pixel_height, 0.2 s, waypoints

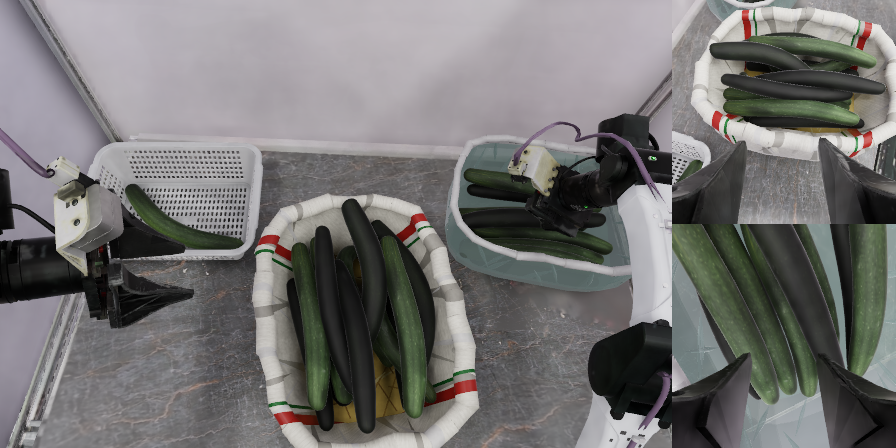R 390 718 427, -27 89 38, 43 -24 87, 49. L -170 474 209, 90 32 29, 32 -2 -95, 53. Camera 888, 1 87 49, 100 -1 0

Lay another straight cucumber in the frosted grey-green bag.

R550186216521528499501 L179268414500500500501
